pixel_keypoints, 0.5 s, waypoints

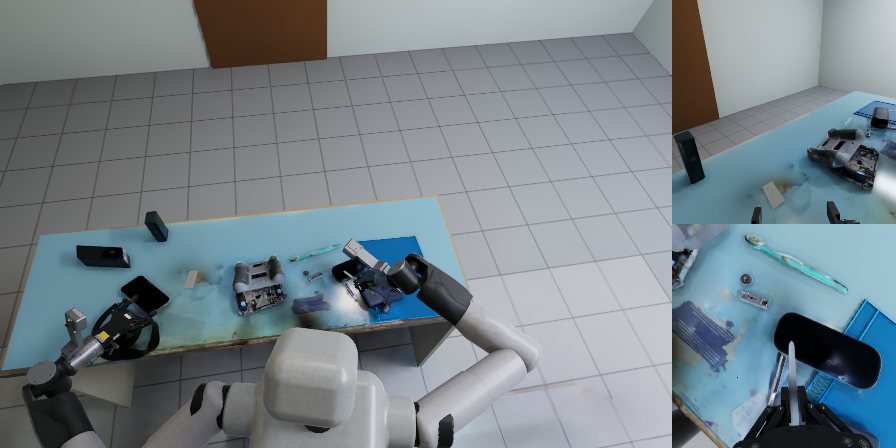R 70 178 1258, -41 18 90, 64 -64 42, 8. L -544 233 1122, 54 -53 66, 83 48 -29, 70. Camera 1244, 2 -53 -85

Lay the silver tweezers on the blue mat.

R587553532562566527565559524
